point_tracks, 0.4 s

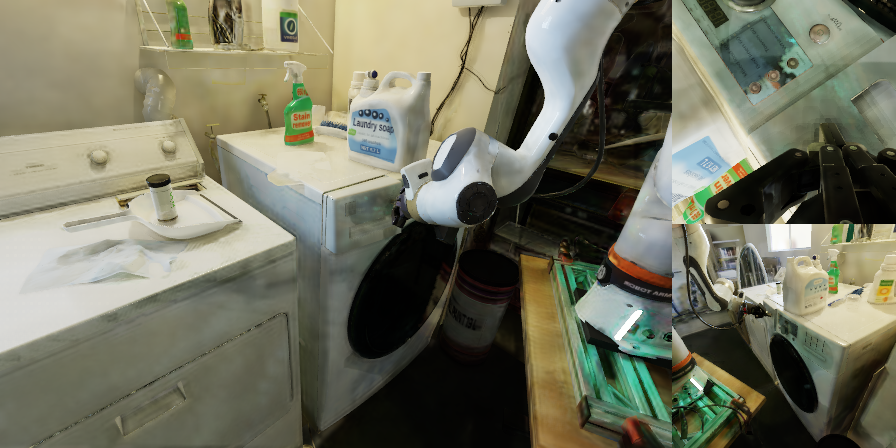R 157 -56 852, -19 -6 98, -40 92 -2, 0. Camera 312, 4 -88 -48
0: (415.5, 202.6, 0.735)
1: (397.4, 199.1, 0.853)
2: (394.3, 206.2, 0.852)

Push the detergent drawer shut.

0: (409.5, 200.4, 0.749)
1: (392.3, 198.5, 0.867)
2: (389.5, 205.4, 0.866)
